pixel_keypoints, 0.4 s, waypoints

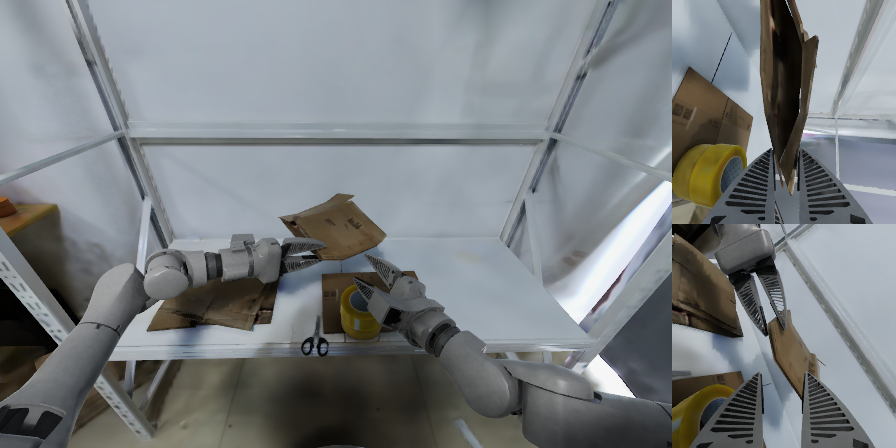R 68 108 646, -44 -33 84, 40 -90 -14, 54. L -44 71 699, 85 -7 52, 19 -88 -43, 31. Base. Camera 673, 1 -84 -54

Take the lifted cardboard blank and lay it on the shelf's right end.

R539625494508589498513554468 L438550500484536510483546491 B500500500
